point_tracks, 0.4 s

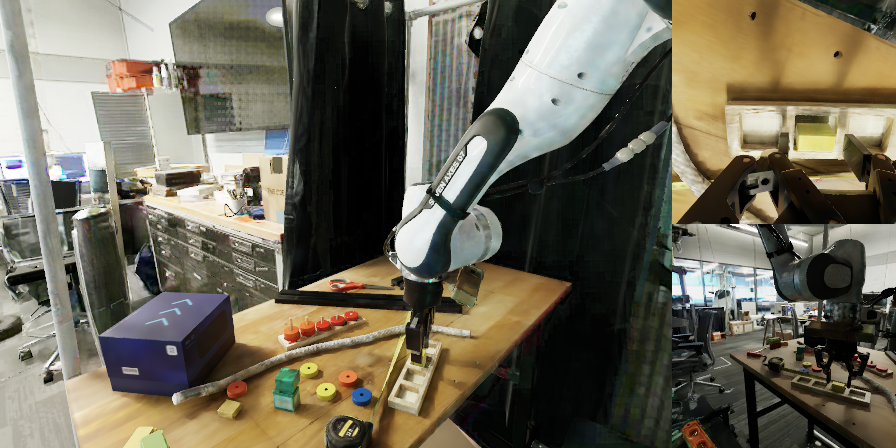R 173 258 721, 4 96 26, -46 25 -85, 46. Camera 471, -5 -97 -25
0: (422.0, 296.9, 0.689)
1: (424.7, 342.0, 0.749)
2: (416.6, 360.0, 0.692)

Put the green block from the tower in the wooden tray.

0: (398.1, 268.3, 0.654)
1: (404.8, 315.1, 0.725)
2: (391.1, 339.2, 0.643)
